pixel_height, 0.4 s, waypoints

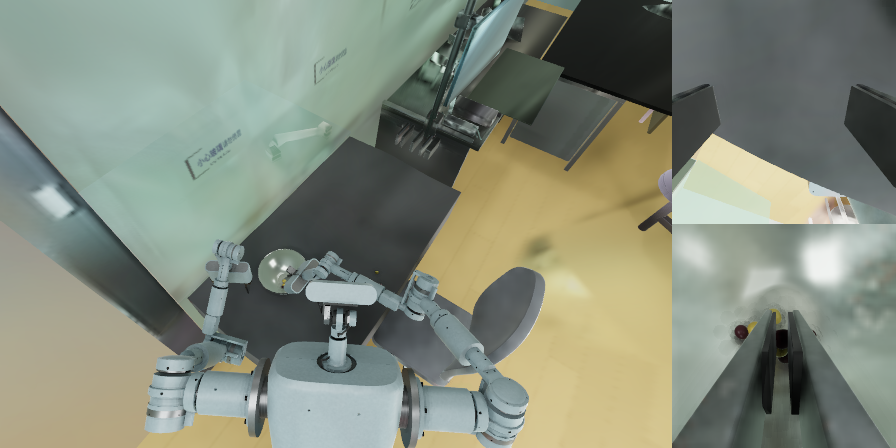R -162 1396 665, -46 83 31, 56 0 83, 7. L -364 1334 591, 0 100 -4, 100 0 -5, 88. Camera 1444, 2 83 56, 100 -3 0

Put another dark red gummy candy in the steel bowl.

R290279046500500500493 L237288110500500500499
